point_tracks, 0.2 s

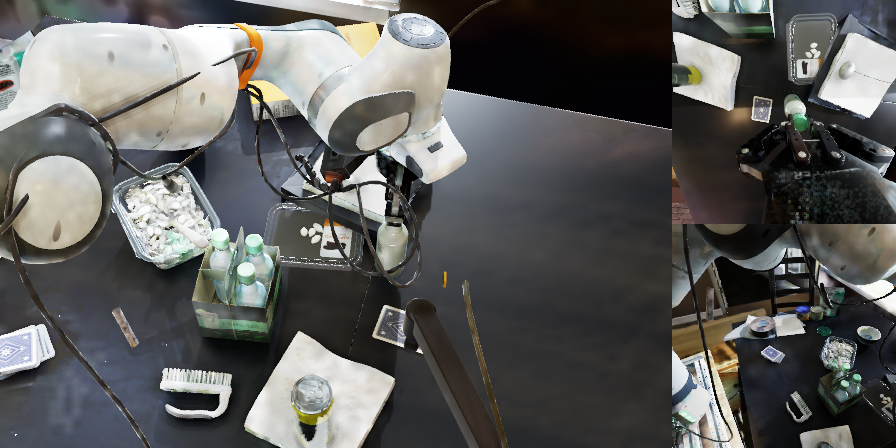R 89 -17 1088, 0 58 81, 15 -80 57, 26. Camera 1037, 0 -60 -80
0: (401.5, 160.2, 0.991)
1: (393.9, 224.7, 1.075)
2: (397.2, 200.4, 1.101)

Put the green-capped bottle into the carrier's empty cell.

0: (387.8, 124.5, 0.919)
1: (381.5, 190.5, 1.009)
2: (383.2, 179.6, 1.021)
